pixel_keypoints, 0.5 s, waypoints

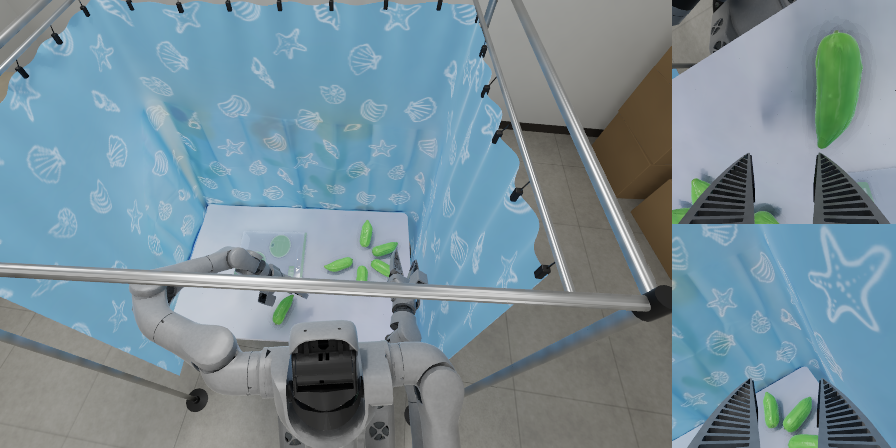R 240 119 1198, 17 -57 80, 86 48 16, 71. L -155 285 1406, 40 44 80, -85 -16 51, 69. Camera 1417, -2 -55 -84

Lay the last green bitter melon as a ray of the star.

R568587500557541499580561501 L426601490435607494453619488
